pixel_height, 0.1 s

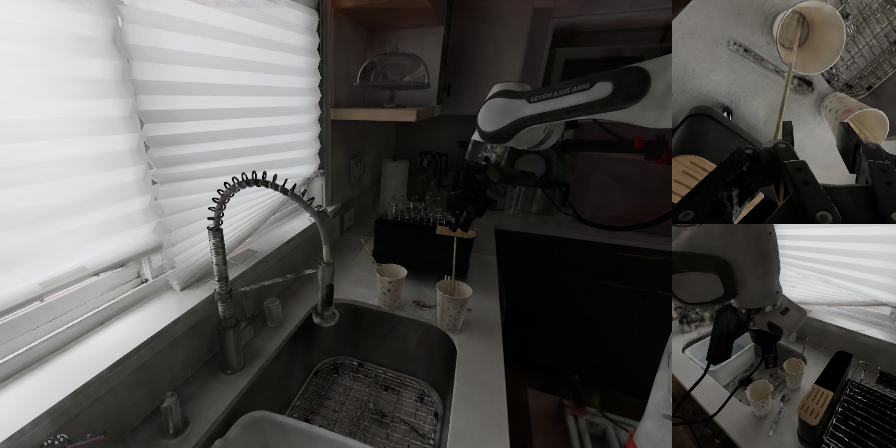R 316 306 774, -20 98 0, -90 -18 -41, 34. Camera 558, 0 36 93, 100 0 0

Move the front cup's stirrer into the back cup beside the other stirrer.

R461224256493510502501
